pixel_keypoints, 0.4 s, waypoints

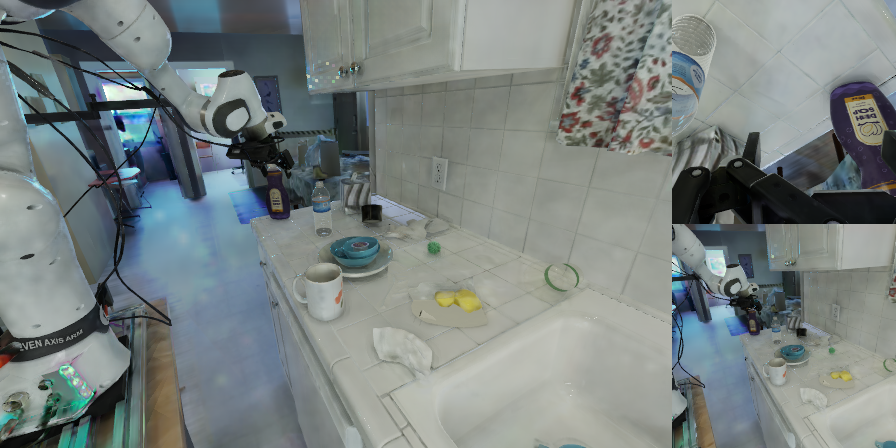R -197 -161 991, 20 64 74, -94 -10 34, 87. Camera 439, -7 -92 -39

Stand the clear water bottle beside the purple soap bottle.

R444389427473442404446436438
